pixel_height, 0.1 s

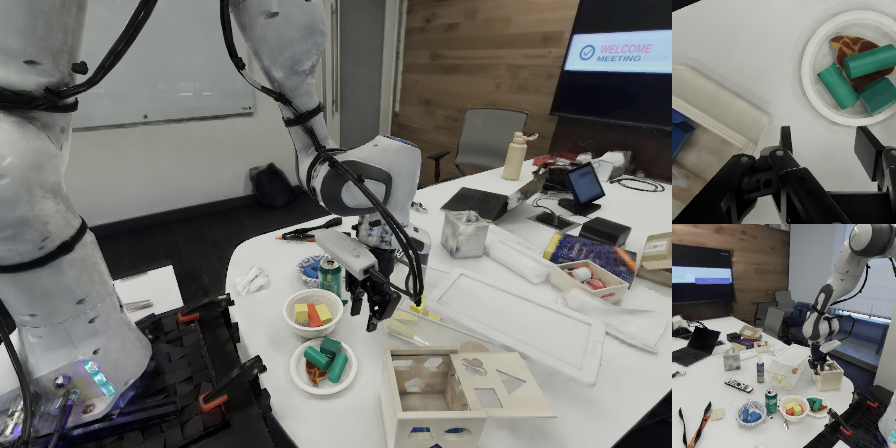R 53 459 484, -14 98 -14, -53 4 84, 50. Camera 636, 0 46 89, 100 0 0

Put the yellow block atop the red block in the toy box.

R342306180502510493499
